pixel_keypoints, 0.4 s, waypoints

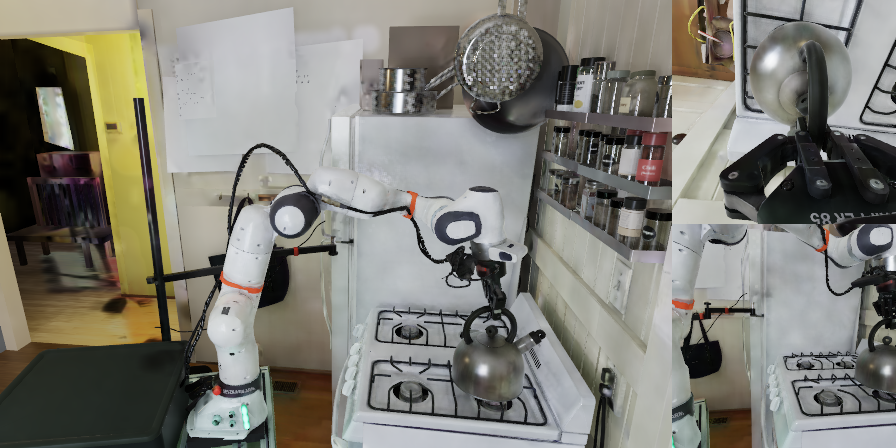R 425 239 1173, 19 94 27, 2 -28 96, 17. Camera 795, 0 -96 -28

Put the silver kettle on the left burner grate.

R656552492662617499659612485
